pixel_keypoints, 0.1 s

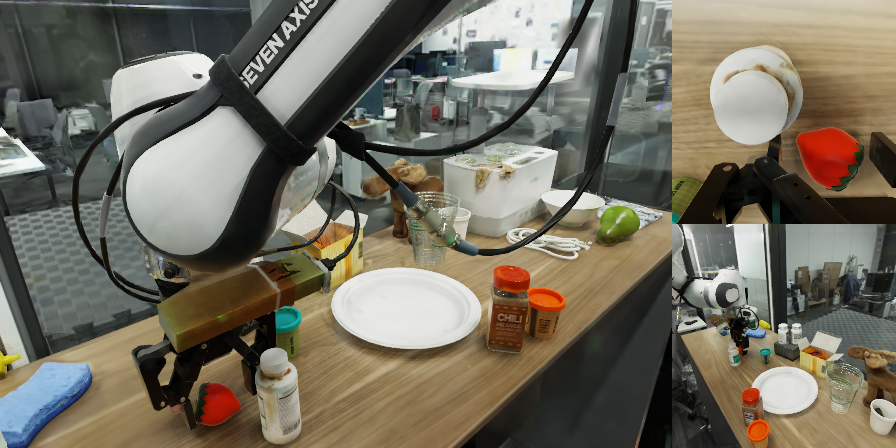R -122 191 470, 5 93 36, -77 26 -58, 64. Camera 376, -4 -93 -37

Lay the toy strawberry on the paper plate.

R363629511412744510344798516
